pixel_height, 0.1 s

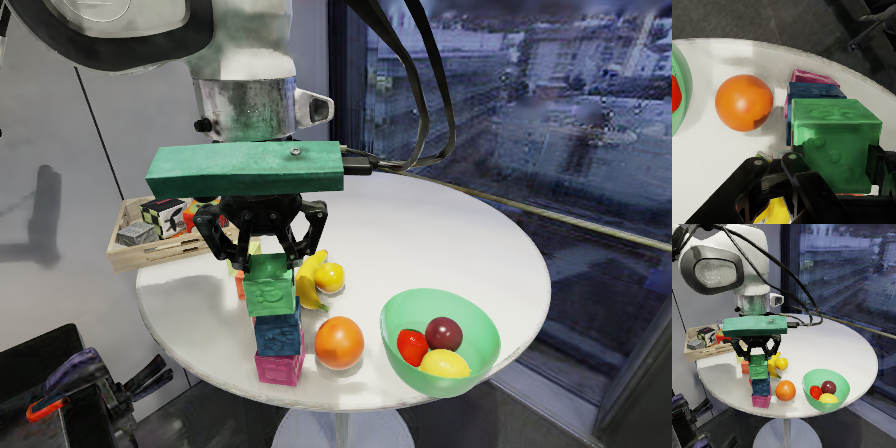R -80 236 300, -1 100 0, -100 -1 -9, 45. Camera 400, 0 48 88, 100 1 0

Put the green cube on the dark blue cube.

R272275164500500500459
